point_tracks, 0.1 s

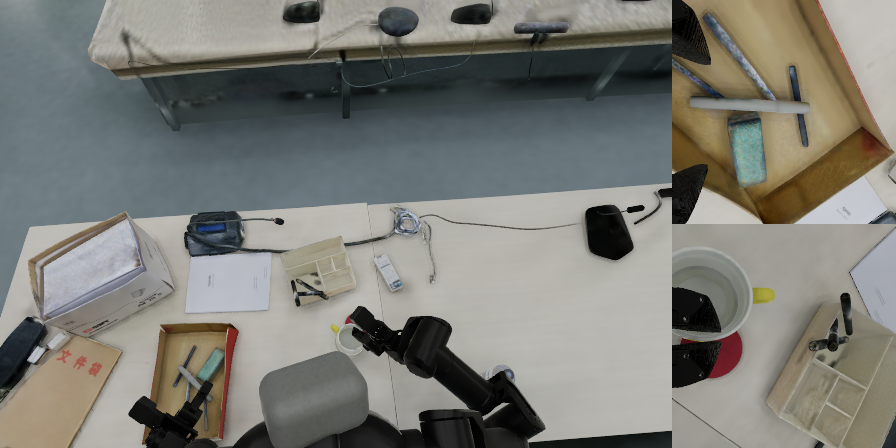R 67 323 1199, -37 4 93, 64 -72 28, 8. L -413 516 1155, -7 -6 100, 59 -81 -1, 92. Camera 1323, -2 -48 -88
0: (374.9, 336.1, 1.087)
1: (354.5, 330.6, 1.195)
2: (360.0, 323.6, 1.203)
10: (186.6, 417.4, 1.036)
11: (210.0, 380.0, 1.155)
12: (188.3, 410.0, 1.156)

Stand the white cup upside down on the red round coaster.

0: (374.9, 336.1, 1.088)
1: (355.3, 329.6, 1.196)
2: (359.3, 324.6, 1.202)
10: (186.6, 415.9, 1.026)
11: (210.5, 378.6, 1.145)
12: (188.4, 408.7, 1.146)
